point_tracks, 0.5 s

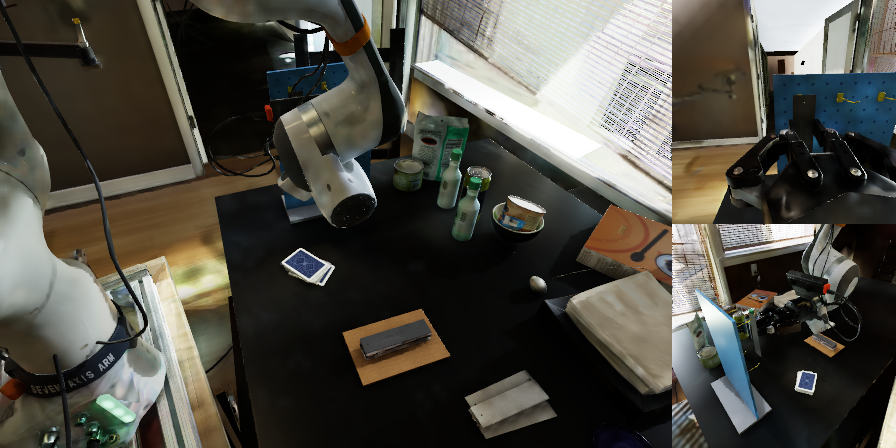R -78 -227 765, -30 -62 73, 95 -21 21, 31. Camera 626, -2 -76 -65
0: (313.2, 140.9, 0.678)
1: (286.6, 116.5, 0.759)
2: (310.4, 112.9, 0.770)

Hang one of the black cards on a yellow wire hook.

0: (312.6, 141.1, 0.685)
1: (293.6, 116.1, 0.771)
2: (302.9, 114.6, 0.775)
